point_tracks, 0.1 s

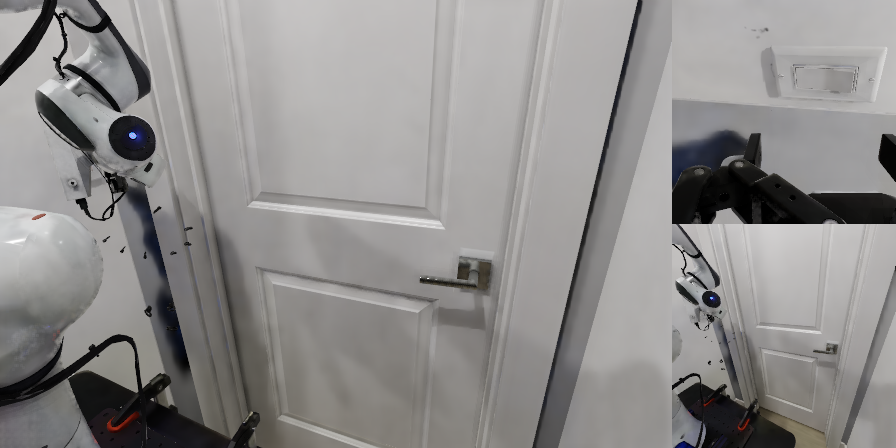R -531 -145 852, -62 -3 78, -19 -96 -19, 84. Camera 690, -3 -92 -39
0: (112.8, 154.8, 0.758)
1: (112.0, 183.3, 0.861)
2: (98.0, 138.4, 0.842)

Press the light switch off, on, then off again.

0: (112.7, 154.6, 0.759)
1: (112.0, 183.3, 0.862)
2: (97.9, 138.3, 0.843)
